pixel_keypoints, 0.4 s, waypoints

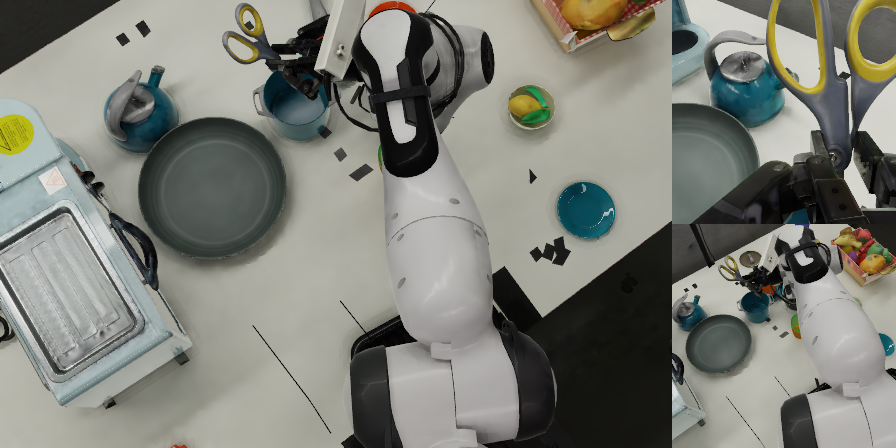R -90 -257 1190, -84 -11 53, 27 -93 23, 23. Camera 1281, 0 -23 -97

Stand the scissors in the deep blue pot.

R508274525445272528449257523
